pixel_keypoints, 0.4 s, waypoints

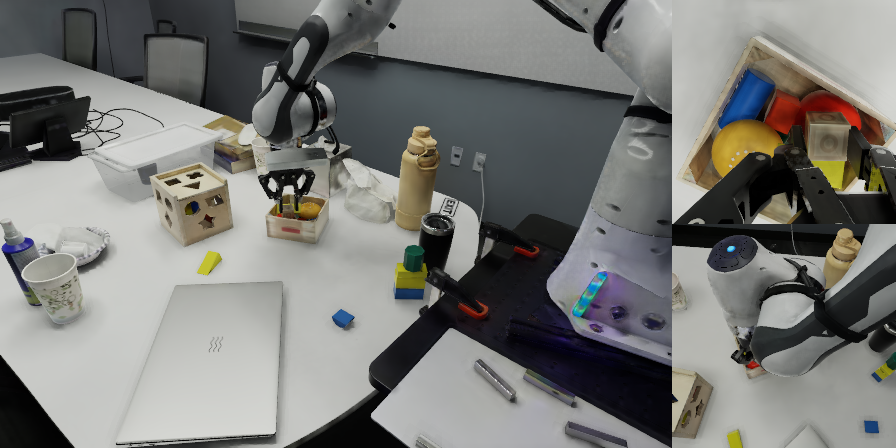R -120 -44 1053, -2 85 52, -96 14 -25, 36. Camera 599, 1 -85 -53

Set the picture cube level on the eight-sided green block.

R449411506456475502447477511
